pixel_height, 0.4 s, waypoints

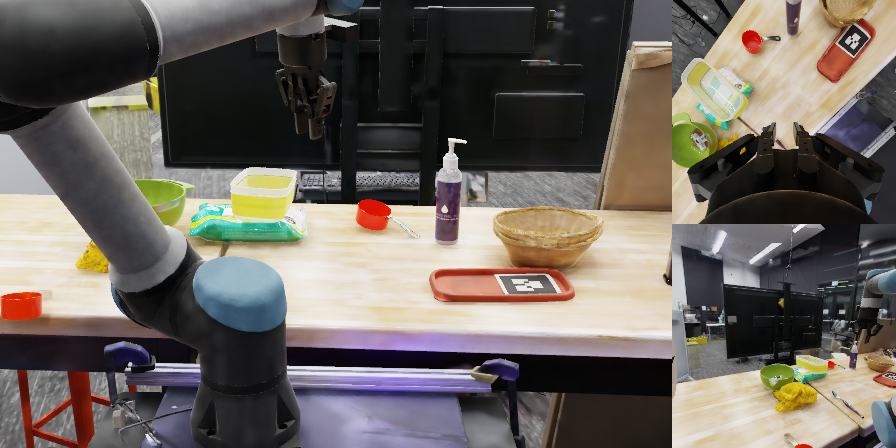R -44 282 1233, 6 99 13, 64 6 -77, 28. Camera 563, 0 35 94, 100 0 0

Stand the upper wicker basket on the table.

R419167213525549501500
